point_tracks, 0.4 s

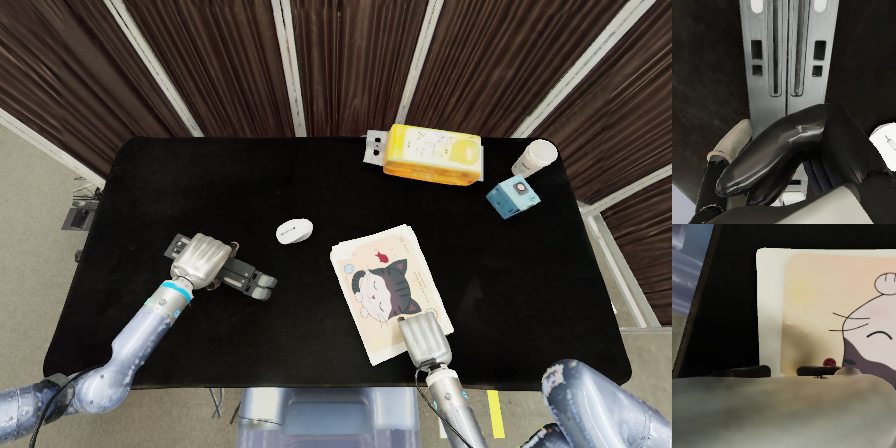R 179 271 679, -13 42 90, -37 -86 34, 24, tips -15 97 114, -33 116 139, -31 78 86, -48 80 77, -59 82 57. L -264 106 670, 16 42 90, 38 -86 33, 59, tips 9 89 124, 27 141 142, 27 84 83, 38 88 64, 54 84 55. Camera 749, 0 -37 -93
0: (432.6, 333.8, 0.570)
1: (415.1, 346.4, 0.671)
2: (406.6, 328.1, 0.686)
3: (-0.015, 0.097, 0.114)
4: (-0.033, 0.116, 0.139)
5: (-0.031, 0.078, 0.086)
6: (-0.048, 0.080, 0.077)
7: (-0.059, 0.082, 0.057)
10: (193.0, 252.2, 0.563)
11: (232.4, 253.8, 0.683)
12: (215.3, 284.3, 0.657)
13: (0.009, 0.089, 0.124)
14: (0.027, 0.141, 0.142)
15: (0.027, 0.084, 0.083)
16: (0.038, 0.088, 0.064)
17: (0.054, 0.084, 0.055)

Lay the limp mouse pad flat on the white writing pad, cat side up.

0: (459.4, 332.5, 0.533)
1: (433.4, 344.0, 0.636)
2: (422.7, 321.5, 0.649)
10: (247.4, 254.9, 0.562)
11: (277.2, 262.8, 0.677)
12: (259.9, 283.9, 0.659)
13: (0.009, 0.088, 0.124)
14: (0.027, 0.140, 0.142)
